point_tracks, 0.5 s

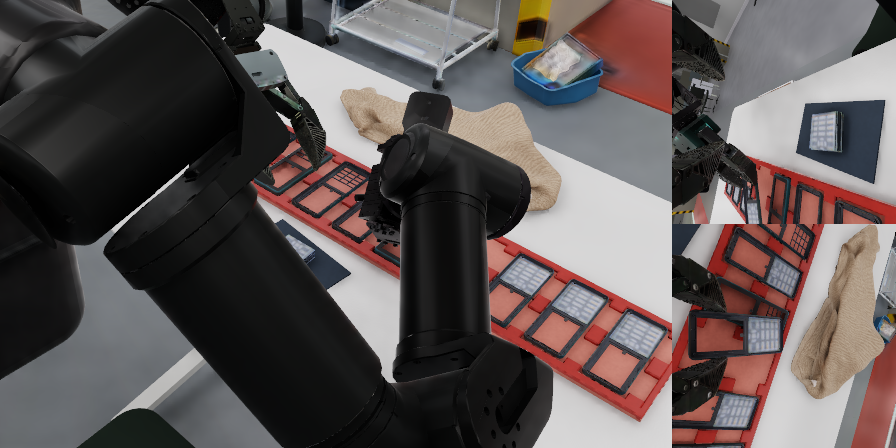R 128 23 1029, 27 25 93, 93 19 -32, 54. L -48 -58 957, 44 89 -11, 72 -28 64, 71. Camera 763, 0 -74 -67
0: (415.9, 218.0, 0.917)
1: (405.4, 235.7, 1.041)
2: (458.8, 246.8, 1.017)
10: (255.4, 93.2, 0.970)
11: (323.9, 168.9, 0.986)
12: (268.9, 186.8, 0.928)

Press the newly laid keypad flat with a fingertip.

0: (416.9, 239.3, 0.925)
1: (425.2, 247.1, 1.046)
2: (464.6, 263.6, 1.019)
10: (252.7, 95.0, 0.972)
11: (326.9, 165.1, 0.970)
12: (268.0, 182.1, 0.915)
